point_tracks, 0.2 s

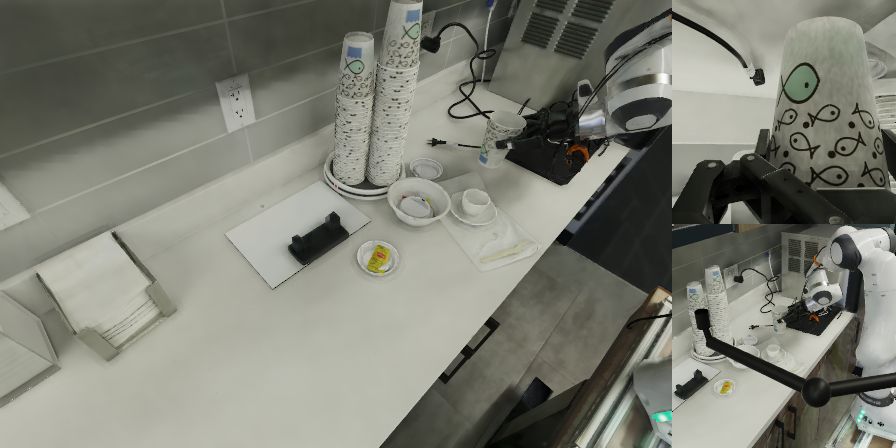R 432 -229 884, -78 4 62, -45 65 -61, 80. Camera 620, 3 -67 -75
0: (553.4, 127.3, 0.809)
1: (502.4, 128.2, 0.914)
2: (496.4, 147.0, 0.853)

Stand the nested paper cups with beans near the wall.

0: (555.5, 126.9, 0.803)
1: (503.9, 127.5, 0.907)
2: (498.0, 146.4, 0.847)
